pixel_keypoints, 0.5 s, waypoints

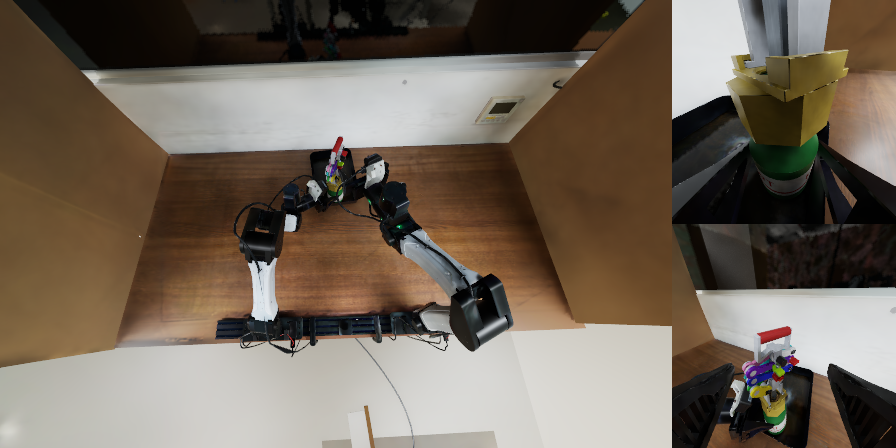R 58 -171 702, -44 -82 37, 90 -41 17, 96. L -16 -132 954, 83 -42 35, 53 79 -31, 66. Camera 910, -1 -37 -93

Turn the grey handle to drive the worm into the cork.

R556440531509433499532390520 L470469499499457506493446494
